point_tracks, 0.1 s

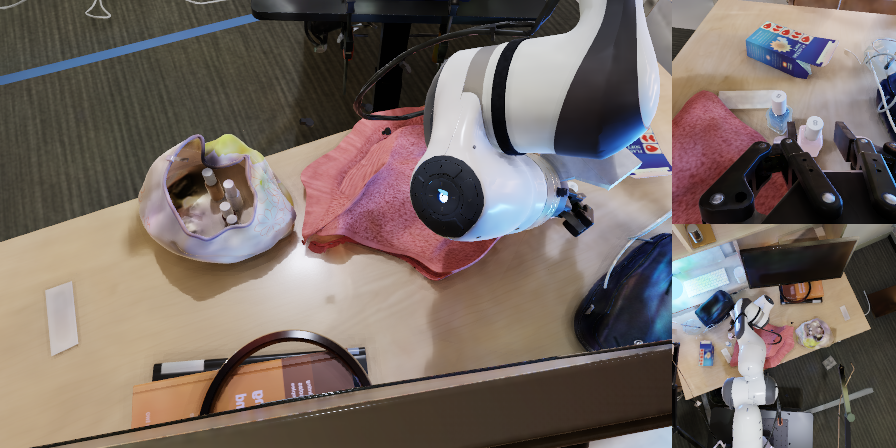R 323 -51 624, 67 -9 73, 52 76 -39, 43. Camera 607, 1 -45 -89
0: (535.6, 190.3, 0.536)
1: (549.1, 171.8, 0.636)
2: (581.1, 204.2, 0.612)

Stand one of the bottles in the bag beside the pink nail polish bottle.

0: (532.6, 170.4, 0.485)
1: (533.3, 155.6, 0.594)
2: (570.4, 187.3, 0.572)
